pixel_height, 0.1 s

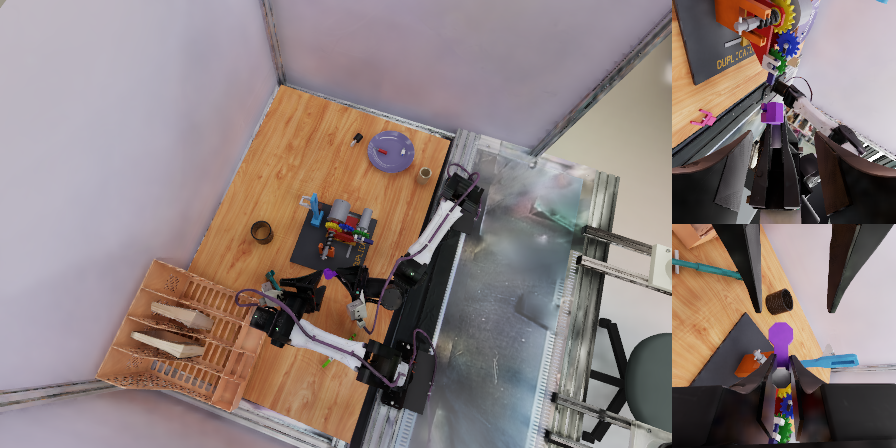R 10 1159 208, -96 24 13, -14 -84 52, 14. L -49 1139 186, 28 50 82, -10 -84 54, 59. Camera 1349, 0 95 30, 100 0 0

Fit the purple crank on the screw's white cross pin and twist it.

R340273202501505502486 L319281212501501501499
